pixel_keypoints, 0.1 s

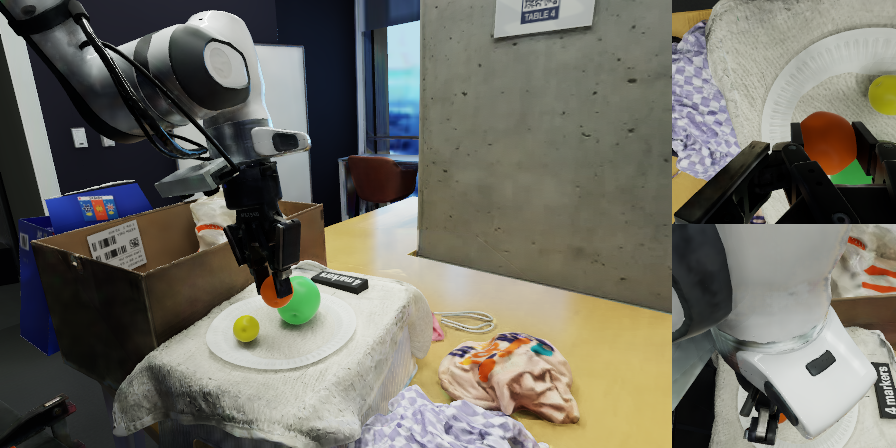R -86 86 553, 18 97 15, -70 2 71, 41. Camera 481, -4 -96 -27

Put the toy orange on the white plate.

R434504522459628553450625500
